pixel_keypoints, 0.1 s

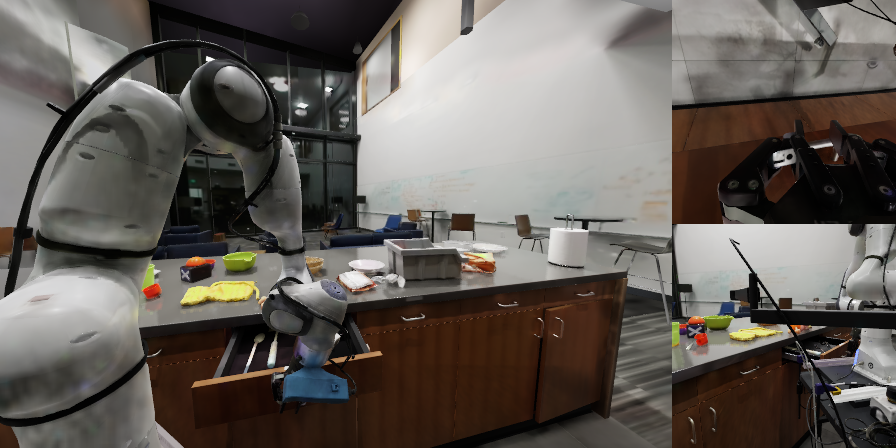R -117 461 527, -33 93 19, -92 -27 -27, 35. Camera 409, -1 -99 -11

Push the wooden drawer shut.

R470690636465732652449732657
